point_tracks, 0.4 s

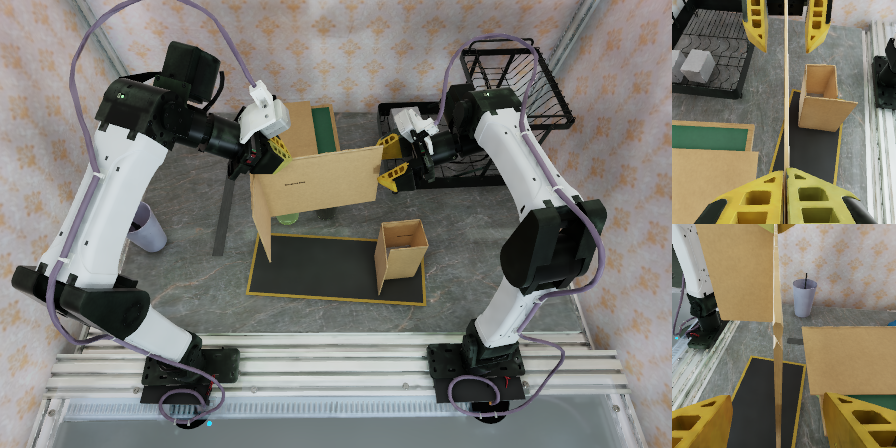R 82 -105 685, -95 28 17, -17 -85 49, 52. L -86 -109 619, 78 19 60, 18 85 -50, 2. Camera 854, 0 -49 -87
0: (444.8, 147.2, 0.665)
1: (384.9, 182.9, 0.667)
2: (376.2, 152.8, 0.702)
10: (214.8, 135.2, 0.547)
11: (285.4, 164.0, 0.613)
12: (283.9, 153.8, 0.624)

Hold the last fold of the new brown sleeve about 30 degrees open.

0: (444.6, 147.7, 0.666)
1: (381.6, 172.3, 0.682)
2: (379.2, 163.8, 0.691)
10: (214.9, 135.1, 0.547)
11: (285.4, 163.2, 0.614)
12: (284.1, 154.2, 0.624)
